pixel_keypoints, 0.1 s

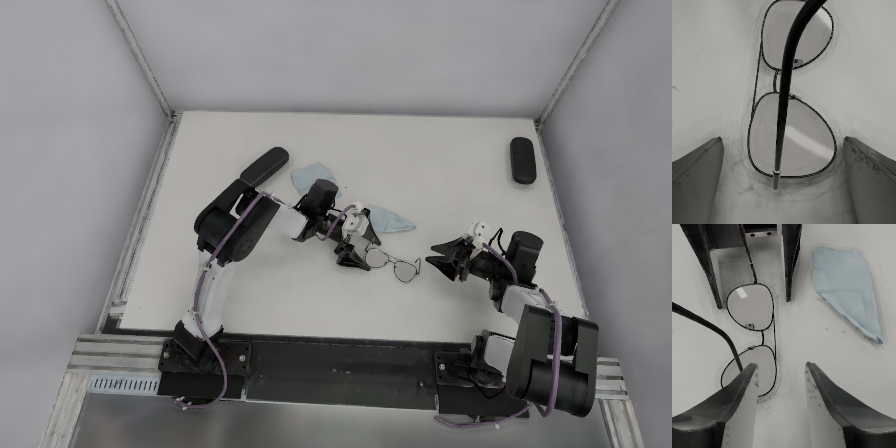R 224 67 945, -85 -36 39, 51 -75 43, 29. L 90 75 1040, 89 45 1, -40 80 -45, 74. Camera 960, -2 -49 -87

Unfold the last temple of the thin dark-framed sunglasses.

R648575500592558498602529502 L483506493519564492533515496
